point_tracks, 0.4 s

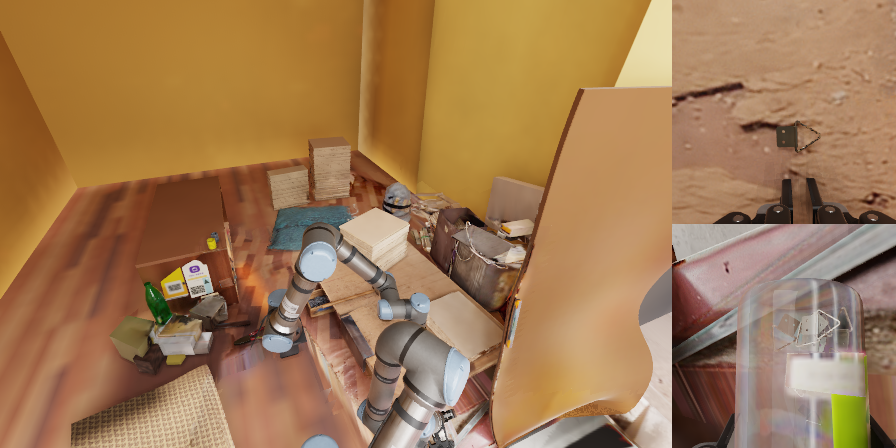R 392 737 1192, 44 45 78, -86 45 23, 77. L 318 550 1352, 0 84 54, -96 15 -23, 13. Camera 1210, 0 -84 -54
0: (433.2, 419.8, 1.098)
1: (451.7, 414.7, 1.180)
2: (427.7, 422.4, 1.203)
10: (413.7, 333.9, 1.287)
11: (406.5, 353.0, 1.348)
12: (413.5, 351.1, 1.356)

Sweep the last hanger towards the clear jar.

0: (433.3, 419.8, 1.098)
1: (446.6, 416.3, 1.185)
2: (432.6, 420.8, 1.198)
10: (418.2, 341.5, 1.259)
11: (410.7, 360.6, 1.320)
12: (417.7, 358.7, 1.328)
